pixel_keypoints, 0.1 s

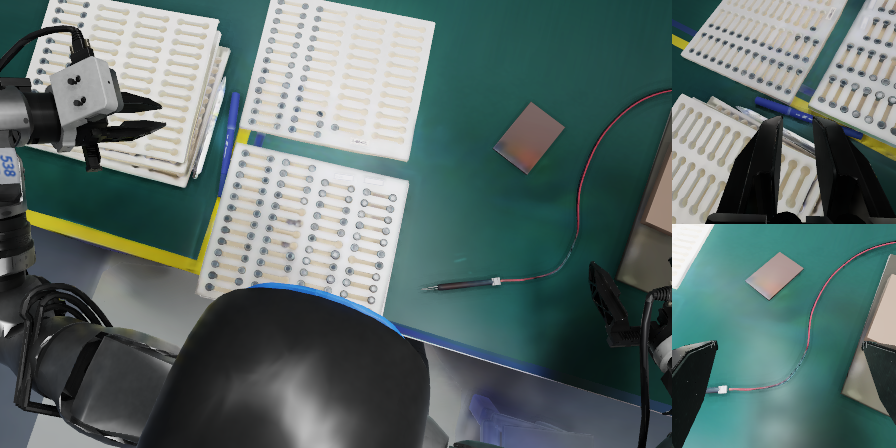R 307 46 527, -8 -67 73, 100 -5 6, 82. L -204 -121 580, 72 -16 67, 26 96 -5, 17. Camera 688, 0 -16 -99

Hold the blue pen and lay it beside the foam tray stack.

L218291495328359514329318516
